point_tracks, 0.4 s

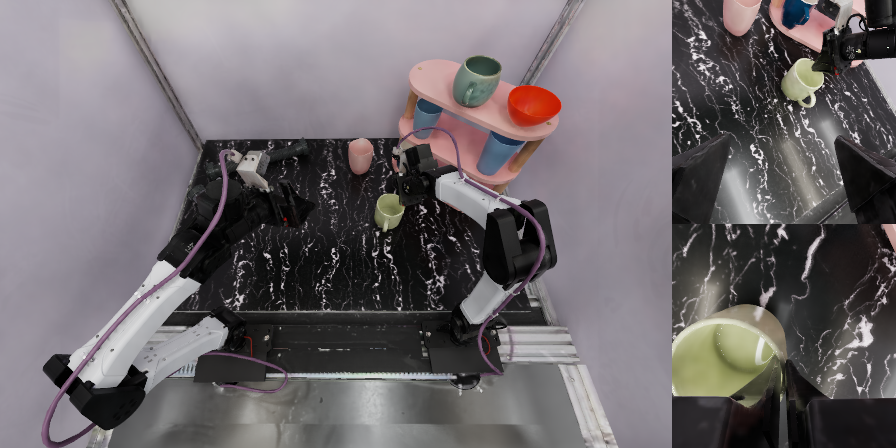R 211 -75 919, -15 -2 99, 96 -26 14, 5. L -93 -52 663, 56 -52 64, 80 16 -58, 87. Camera 855, -2 -51 -86
0: (419.0, 197.8, 0.801)
1: (398.7, 201.5, 0.917)
2: (406.1, 199.5, 0.921)
10: (256.7, 229.6, 0.586)
11: (313.2, 204.2, 0.632)
12: (279.3, 198.9, 0.694)

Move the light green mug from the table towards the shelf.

0: (419.9, 200.7, 0.805)
1: (400.6, 204.7, 0.922)
2: (406.4, 203.1, 0.925)
10: (256.7, 229.6, 0.586)
11: (313.2, 204.1, 0.631)
12: (279.3, 198.9, 0.693)
